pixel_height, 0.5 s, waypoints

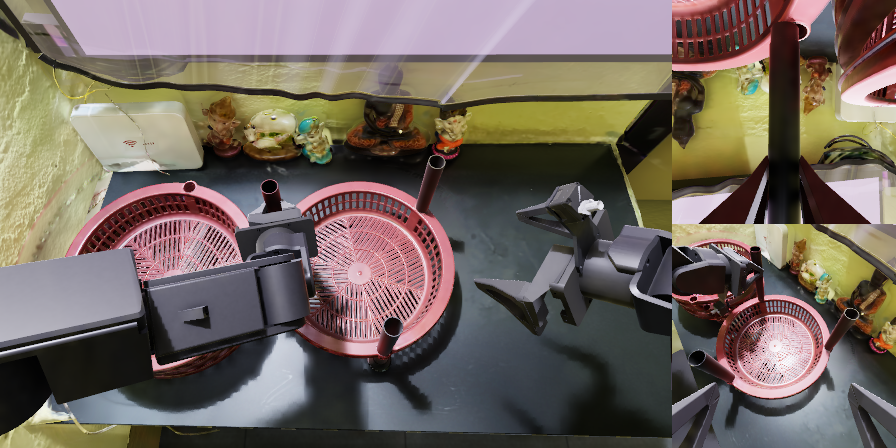R 185 471 197, -64 61 47, 59 0 81, 99. L -99 593 318, -17 47 87, -98 0 -19, 21. Camera 793, -1 90 44, 100 1 0

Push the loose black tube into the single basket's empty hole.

R507250321500500500500 L271198206488500504479
